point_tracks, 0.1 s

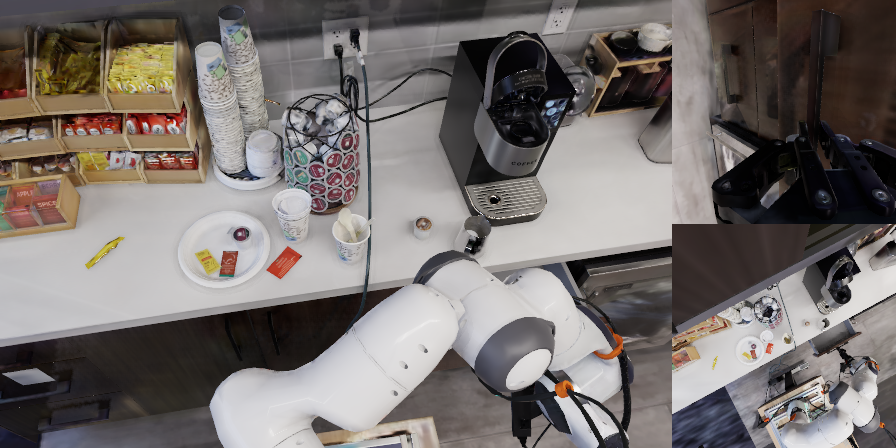R 447 333 1225, -12 -19 97, -11 -97 -20, 14. Camera 1078, -1 -58 -81
0: (546.0, 386.0, 1.108)
1: (520.2, 367.7, 1.228)
2: (519.6, 354.9, 1.221)

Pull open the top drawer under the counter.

0: (557.3, 410.9, 1.075)
1: (529.8, 388.2, 1.195)
2: (529.3, 380.4, 1.191)
